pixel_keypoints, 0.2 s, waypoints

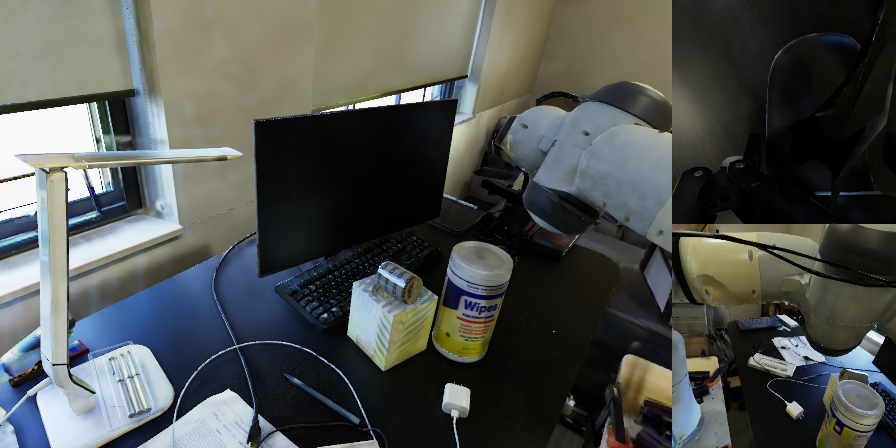R 378 87 1102, -50 85 17, -37 -39 85, 88. Camera 616, 7 -87 -48

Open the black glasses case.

R676490500663565503637538497
